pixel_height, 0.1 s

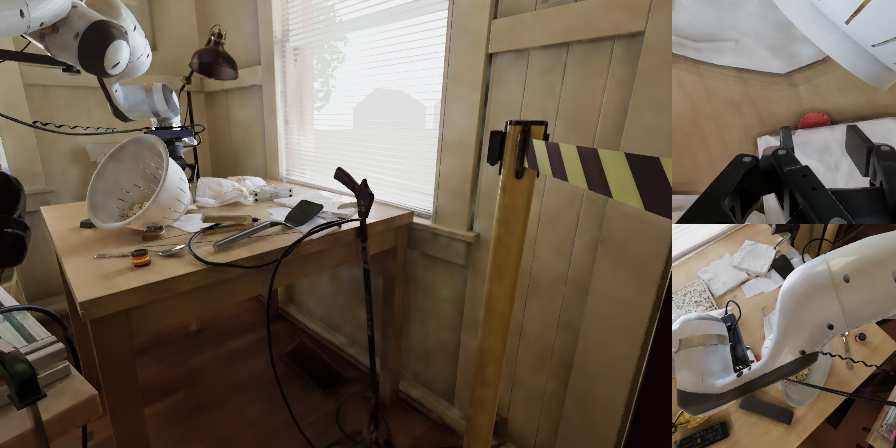R -493 219 1091, 22 88 -42, -92 5 -39, 46. Camera 283, 0 28 96, 100 0 0

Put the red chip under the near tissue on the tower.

R176202043491502502499
